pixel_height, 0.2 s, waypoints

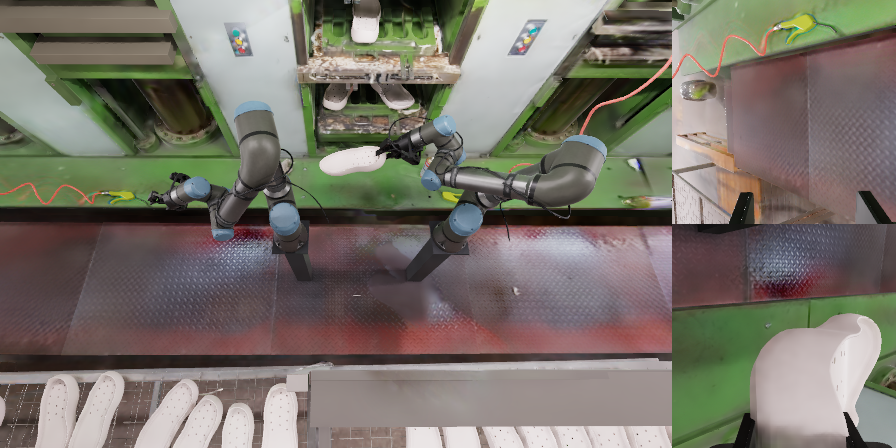R 194 1134 787, -66 75 9, -75 -66 -3, 46. L -726 1182 575, -77 63 9, 63 78 -2, 61. Camera 1663, 0 92 38, 100 0 0

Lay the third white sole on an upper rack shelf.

R383179446485473486461 L160205481500498500501
